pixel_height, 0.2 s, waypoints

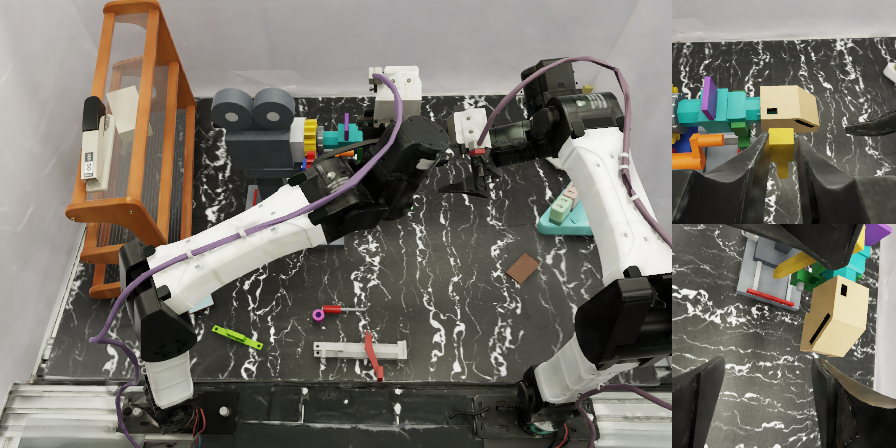R 143 639 492, -88 46 12, -9 -42 90, 66. L 63 582 504, 9 27 96, 100 -6 -8, 18. Camera 921, -3 85 52, 100 4 0

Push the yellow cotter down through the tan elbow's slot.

R446170268499500492501 L388115361517495499482
